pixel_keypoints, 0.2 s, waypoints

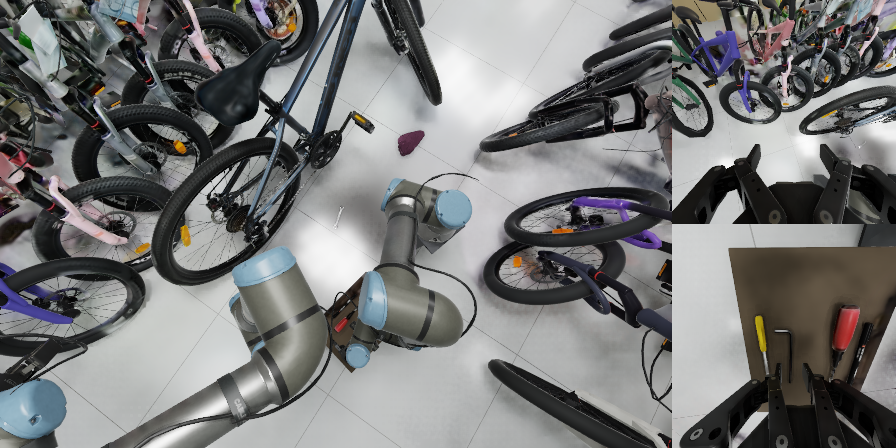R 120 432 1378, 15 5 99, -70 -70 14, 34. L -593 259 671, -29 -18 94, 78 -61 13, 88. Camera 1579, 0 -20 -98

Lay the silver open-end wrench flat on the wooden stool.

R528673477534666480527654479 L163755499226670499177723499
